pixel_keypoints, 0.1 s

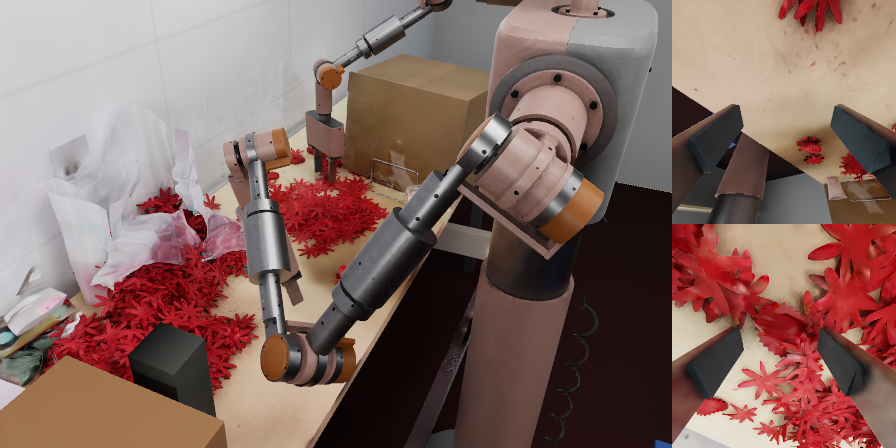R -30 -144 1637, 1 85 52, 54 44 -72, 64. L -93 114 1095, 23 76 61, -49 -46 74, 78. Camera 775, 0 -85 -53

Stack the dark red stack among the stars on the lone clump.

R488369503482421500495437504 L431520500440570502463614498
